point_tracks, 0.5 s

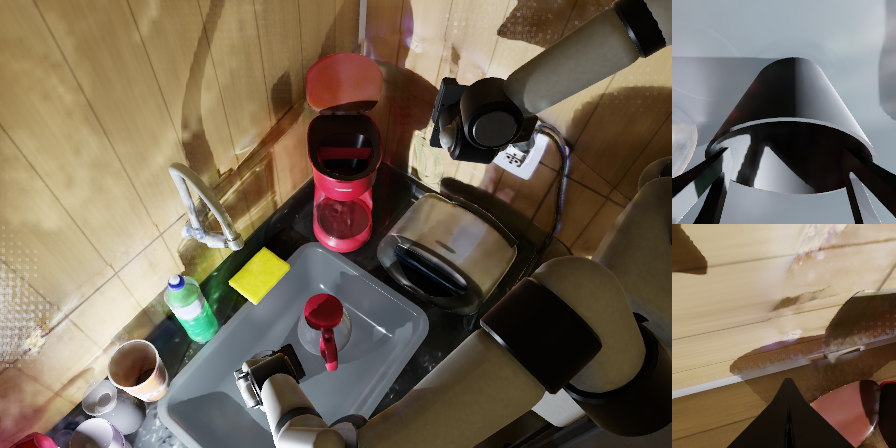R 184 -210 795, 7 -67 74, -10 74 67, 0. L -133 293 994, -18 25 95, -87 40 -27, 70. Camera 1064, 0 -55 -83
0: (461.8, 131.0, 0.705)
1: (454.5, 84.8, 0.788)
2: (451.2, 96.4, 0.801)
10: (272.3, 375.1, 0.880)
11: (247.5, 383.9, 0.982)
12: (288.9, 362.0, 1.006)

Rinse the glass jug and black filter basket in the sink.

0: (461.8, 131.1, 0.706)
1: (454.5, 84.9, 0.788)
2: (451.2, 96.5, 0.801)
10: (272.4, 375.5, 0.879)
11: (248.1, 384.0, 0.982)
12: (288.4, 362.6, 1.005)
